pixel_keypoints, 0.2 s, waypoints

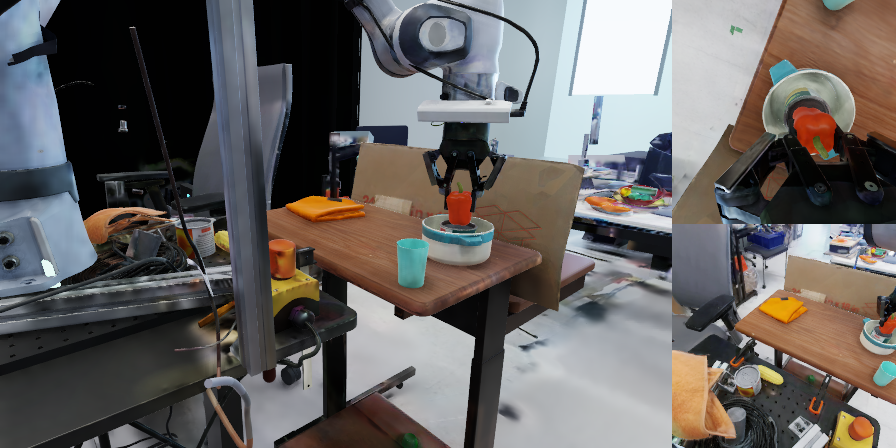R 220 -36 746, 0 96 28, -90 -12 42, 40. Camera 268, 0 -96 -28

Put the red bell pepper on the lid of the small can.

R629368500651474490596466510
